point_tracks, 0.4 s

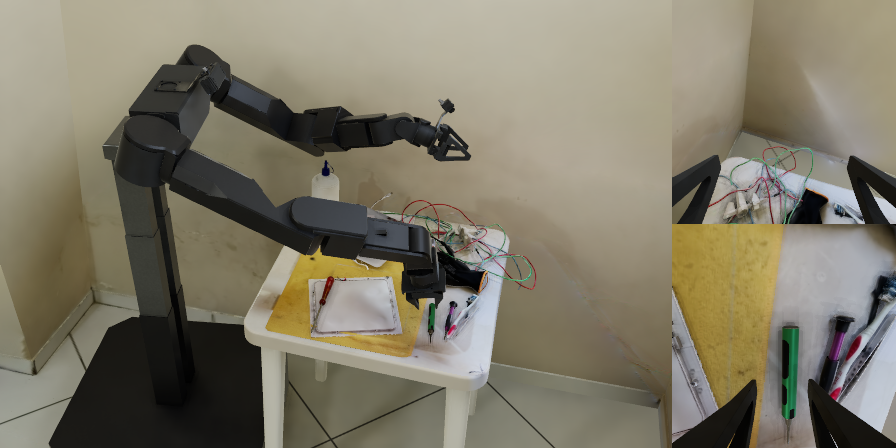R 220 194 1814, 18 71 68, 98 -6 -19, 40. L 329 -186 1918, 92 38 3, -10 33 -94, 99. Camera 1232, 0 -83 -56
0: (421.9, 271.1, 1.732)
1: (414.6, 304.6, 1.820)
2: (439.5, 303.5, 1.808)
10: (421.6, 133.2, 1.914)
11: (466.1, 157.1, 1.862)
12: (463.4, 146.0, 1.974)

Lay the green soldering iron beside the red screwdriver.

0: (422.2, 271.7, 1.729)
1: (414.7, 305.7, 1.816)
2: (440.3, 304.7, 1.804)
10: (421.5, 133.3, 1.914)
11: (466.1, 157.1, 1.862)
12: (463.4, 146.0, 1.974)
